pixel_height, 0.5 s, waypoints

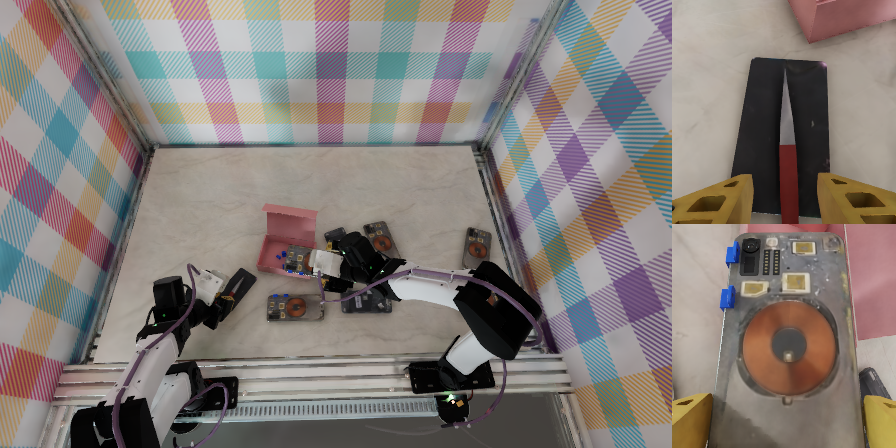R -2 887 408, -58 70 42, 17 -41 90, 72. L -274 924 331, 34 72 61, 88 -1 -47, 32. Camera 965, 2 86 52, 100 -2 0

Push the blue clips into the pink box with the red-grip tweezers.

R318256104509498510482 L225299019500499500501
